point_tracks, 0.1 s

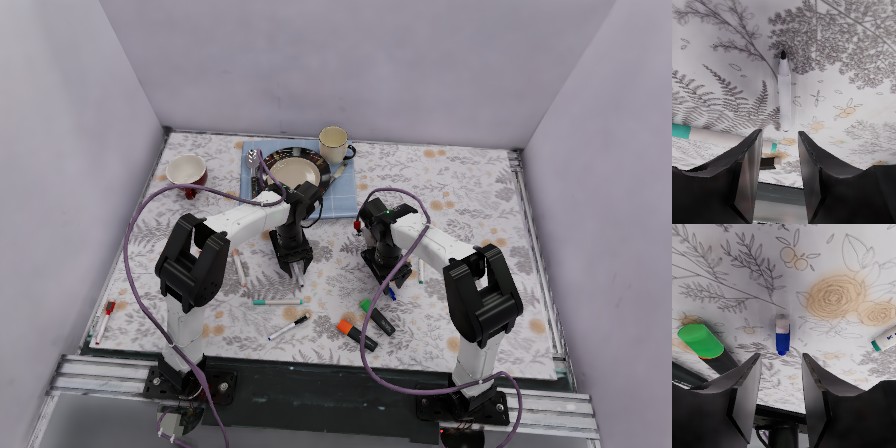R 136 154 972, 0 54 84, 88 -40 26, 32. L -101 116 990, -4 56 83, 94 -26 22, 29. Camera 943, 1 -53 -85
0: (397.0, 263.9, 0.871)
1: (381.7, 290.2, 0.966)
2: (399.1, 281.2, 0.979)
10: (293.9, 245.6, 0.891)
11: (305.4, 267.0, 0.996)
12: (286.8, 272.5, 0.985)

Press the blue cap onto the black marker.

0: (397.0, 263.8, 0.871)
1: (381.6, 290.2, 0.966)
2: (399.2, 281.2, 0.979)
10: (294.2, 242.9, 0.892)
11: (306.7, 263.4, 0.998)
12: (287.9, 269.4, 0.988)
